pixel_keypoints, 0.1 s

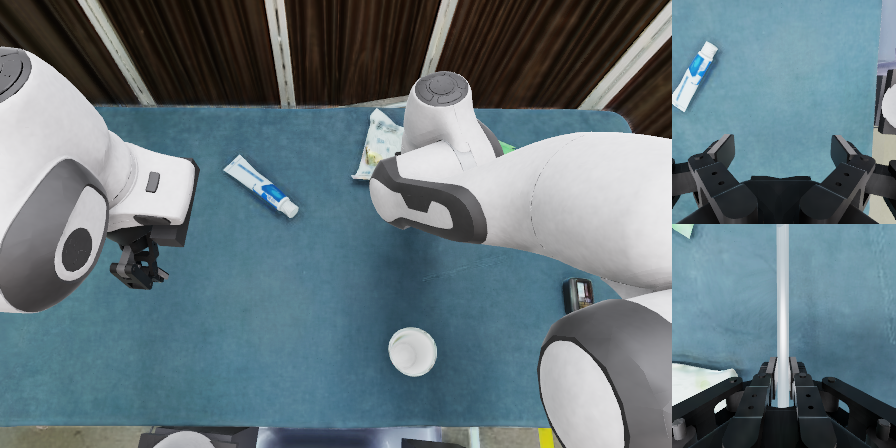R 165 -54 869, 8 38 92, 3 92 -38, 11. L -228 25 582, 1 36 93, -7 93 -36, 85. Camera 872, 1 -36 -93

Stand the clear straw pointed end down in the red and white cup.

R594422470584461473585478474
